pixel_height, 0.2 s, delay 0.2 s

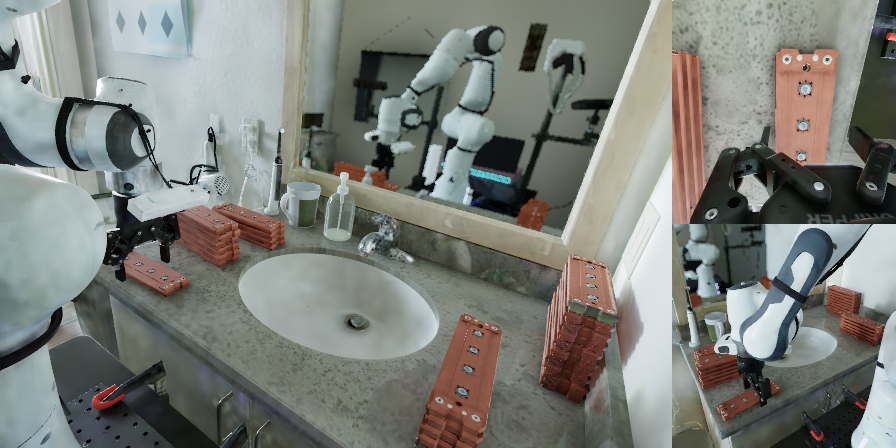R -333 385 601, 0 100 -1, -49 -1 -87, 88. Camera 401, 4 38 92, 99 -11 0

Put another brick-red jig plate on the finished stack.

R145270010502501500500
